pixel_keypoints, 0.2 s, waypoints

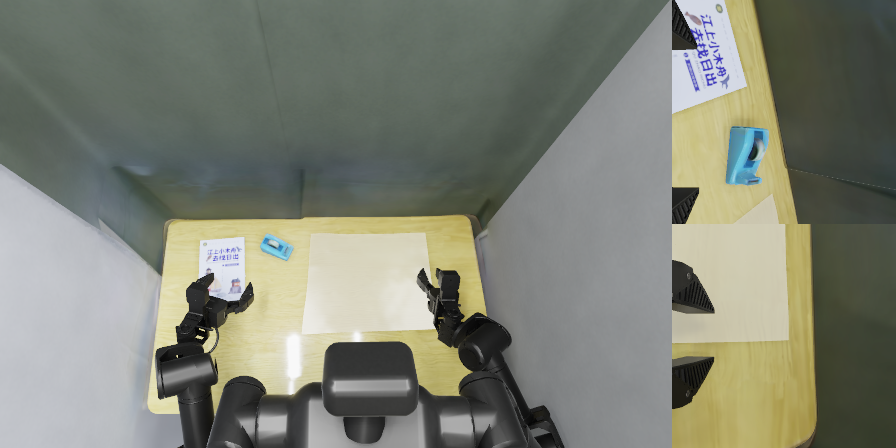R 294 154 1285, -4 -42 91, 100 -1 4, 40. L -296 155 1200, 21 -49 84, 97 23 -11, 108. Camera 1278, -2 -39 -92

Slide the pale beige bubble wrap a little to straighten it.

R604607500583574500605574500
